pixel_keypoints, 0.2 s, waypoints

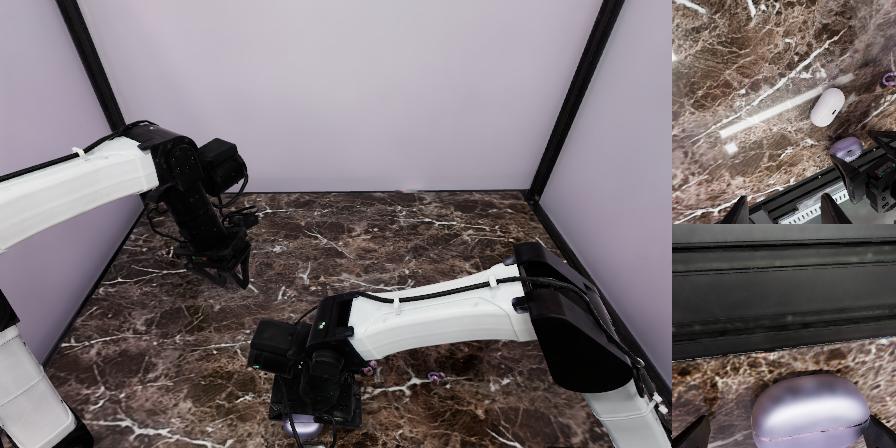R -38 312 605, -15 74 65, -99 -14 -7, 91. L -174 95 624, 25 79 56, 91 1 -41, 44. Camera 651, -1 -77 -64

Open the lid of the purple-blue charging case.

R475683485504766458432753466 L365500500413586498381583502
